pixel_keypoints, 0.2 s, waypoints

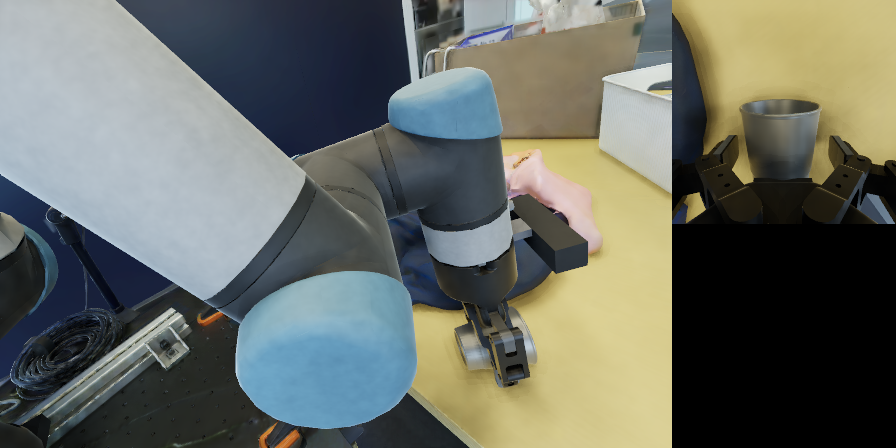R 179 141 381, 35 81 47, 1 50 -86, 81. Camera 362, -23 -84 -49

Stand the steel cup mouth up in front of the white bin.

R692544481639621498678731486
